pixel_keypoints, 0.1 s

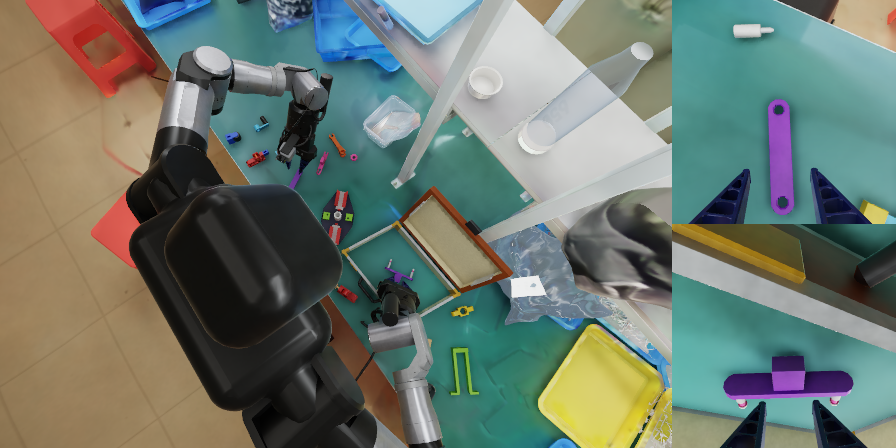R 193 179 983, 17 -17 97, -91 -40 9, 30. L -138 -181 1045, -24 69 68, -90 -43 12, 39. Camera 1044, 0 -23 -97

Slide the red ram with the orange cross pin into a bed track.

R562608500568589500555581500 L464372501449412503466426498
